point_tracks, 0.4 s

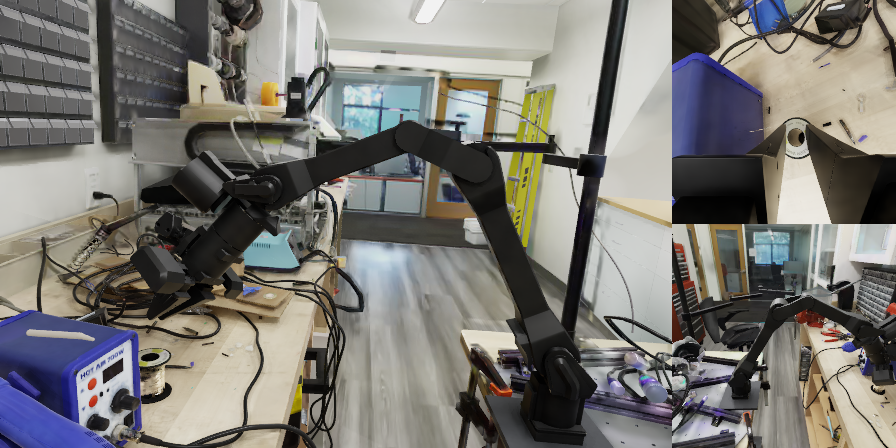R -244 123 626, -69 72 8, 32 20 93, 17. Camera 381, 6 -98 -21
0: (217.4, 250.5, 0.616)
1: (150.5, 312.3, 0.609)
2: (168.8, 312.7, 0.643)

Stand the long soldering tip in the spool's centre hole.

0: (221.6, 259.8, 0.630)
1: (157.6, 321.2, 0.624)
2: (173.5, 318.3, 0.660)
